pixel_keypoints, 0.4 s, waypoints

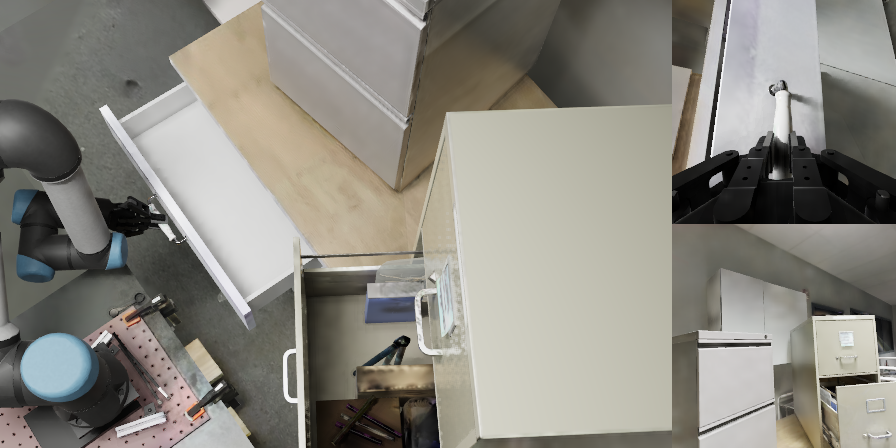R -398 -5 1866, 92 11 37, -36 59 72, 12. Camera 1645, 0 -38 -93

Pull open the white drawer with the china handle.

R267488499324486495319508503
